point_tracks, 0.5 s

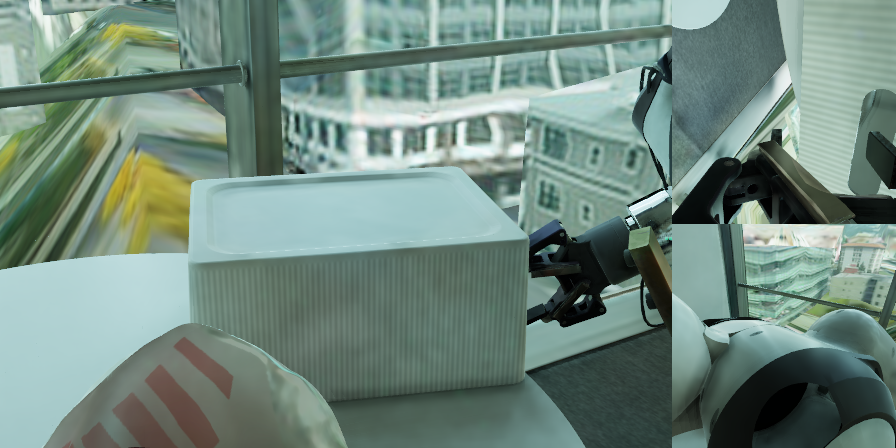R 223 96 990, -86 45 25, -52 -76 -39, 60. Camera 507, 0 -92 -39
0: (602.2, 258.1, 0.960)
1: (526.0, 322.6, 1.006)
2: (498.8, 276.5, 0.975)

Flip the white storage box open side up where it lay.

0: (610.6, 278.0, 0.950)
1: (523.4, 331.2, 0.996)
2: (504.5, 280.9, 0.963)
